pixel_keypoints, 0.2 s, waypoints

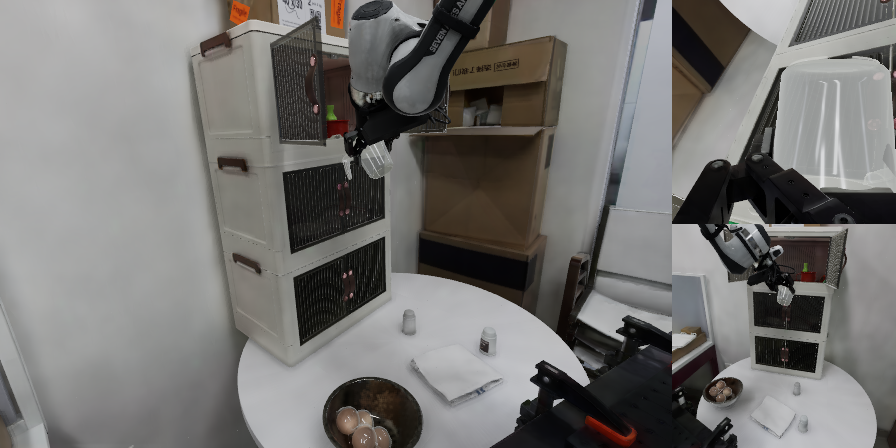R 92 -168 819, 11 54 83, -90 41 -14, 76. Camera 612, -5 -96 -29

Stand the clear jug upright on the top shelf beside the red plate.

R543318439541376454521385447
